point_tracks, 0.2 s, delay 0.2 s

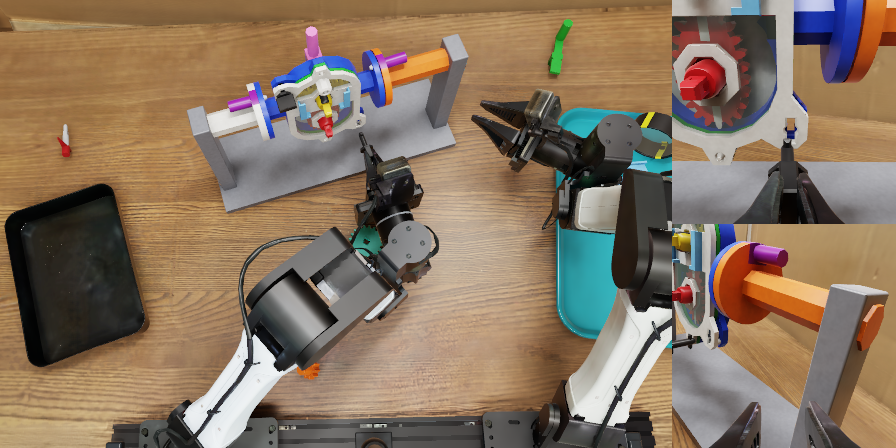R 221 -167 847, -87 -46 17, 48 -87 10, 23. L 54 -101 868, -31 -90 30, 95 -30 9, 8. Camera 908, -2 -33 -94
0: (556.9, 148.3, 0.827)
1: (475.9, 125.5, 0.844)
2: (489.0, 101.0, 0.849)
10: (397.6, 228.9, 0.833)
11: (379.5, 156.1, 0.870)
12: (362.2, 161.3, 0.867)

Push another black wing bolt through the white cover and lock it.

0: (557.1, 149.5, 0.833)
1: (476.9, 125.9, 0.851)
2: (490.1, 102.0, 0.856)
10: (396.7, 227.9, 0.835)
11: (376.6, 156.1, 0.872)
12: (364.4, 159.7, 0.871)
